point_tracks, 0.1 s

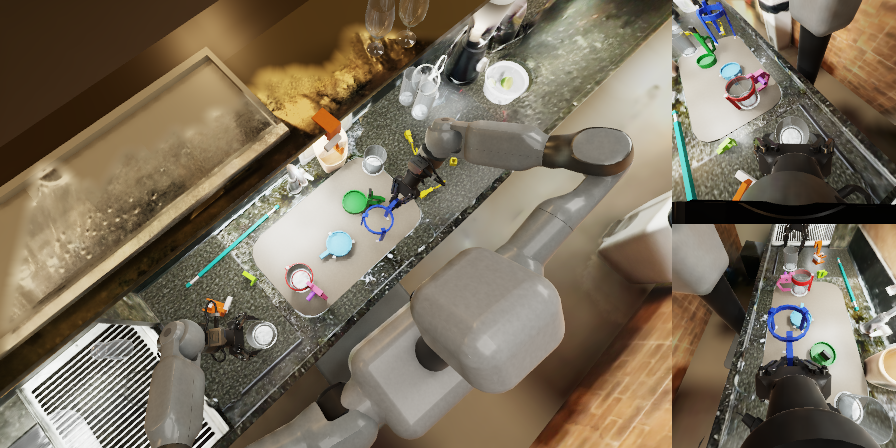R 178 -50 1225, -34 59 73, -73 -65 19, 12. L -233 335 1152, 49 18 85, 14 95 -28, 89. Camera 1272, 0 -29 -96
0: (409.3, 183.2, 1.137)
1: (395.2, 211.5, 1.222)
2: (387.6, 205.1, 1.228)
10: (230.0, 337.8, 1.049)
11: (260.5, 353.6, 1.136)
12: (257.4, 316.5, 1.167)

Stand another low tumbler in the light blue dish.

0: (409.3, 183.2, 1.137)
1: (393.7, 210.4, 1.223)
2: (389.0, 206.3, 1.226)
10: (232.0, 337.4, 1.054)
11: (262.3, 353.3, 1.141)
12: (259.1, 316.2, 1.172)
